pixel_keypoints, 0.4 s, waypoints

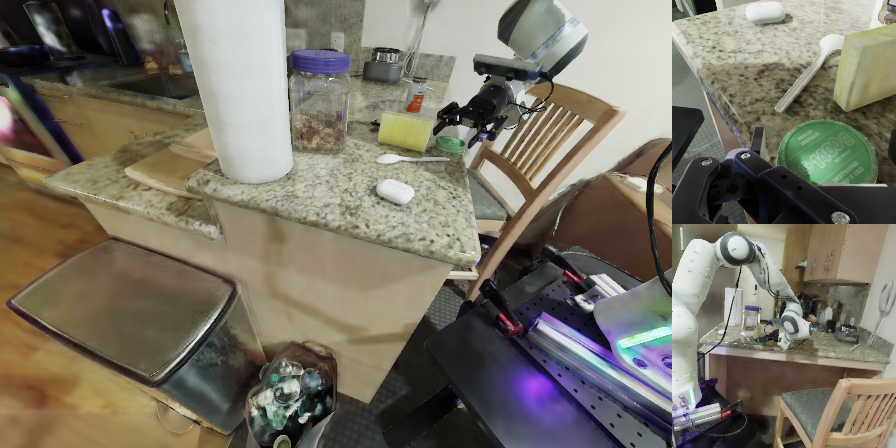R 271 -201 571, -73 66 -17, -62 -53 58, 87. Camera 238, 6 -74 -66

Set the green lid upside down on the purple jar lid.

R643337510624388540600374493
